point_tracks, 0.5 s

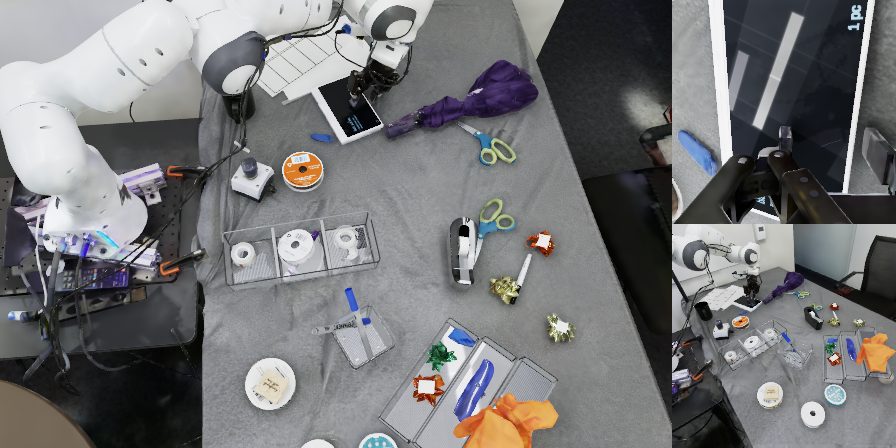R 70 -324 1342, -34 57 75, 83 -19 52, 56. Camera 1071, 0 -45 -89
0: (380.9, 64.3, 1.253)
1: (350.7, 102.0, 1.323)
2: (374.1, 100.2, 1.362)

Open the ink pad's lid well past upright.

0: (375.4, 66.0, 1.252)
1: (345.9, 103.5, 1.323)
2: (369.4, 101.3, 1.362)
